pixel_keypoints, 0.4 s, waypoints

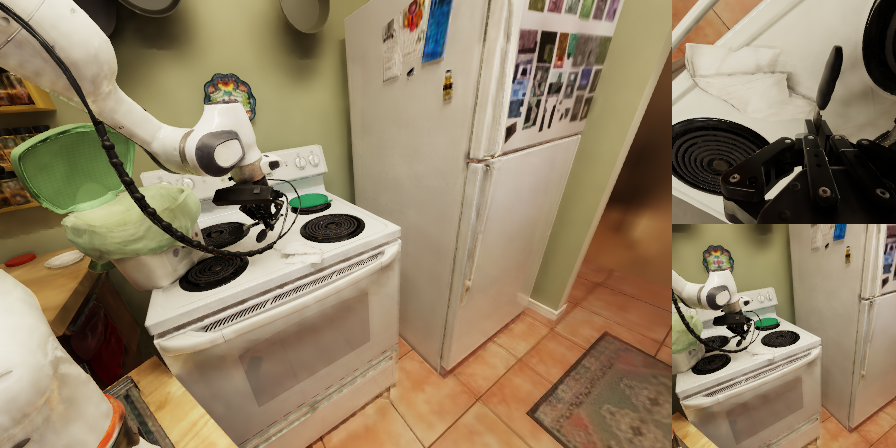R -201 7 722, 11 77 62, -99 4 14, 10. Camera 392, -9 -90 -42

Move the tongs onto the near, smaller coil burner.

R385468438402519450394522436
